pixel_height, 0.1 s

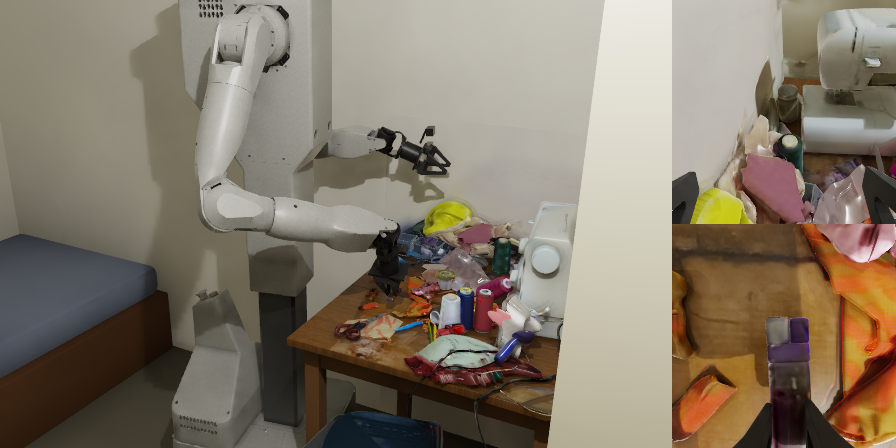R 158 839 1734, 14 94 31, 91 0 -41, 18. L 342 565 2063, 90 35 -26, -28 2 -96, 90. Base. Camera 894, 0 34 94, 100 0 0

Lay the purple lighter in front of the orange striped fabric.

R391286055500485500482 L445168328500500500499 B500500500
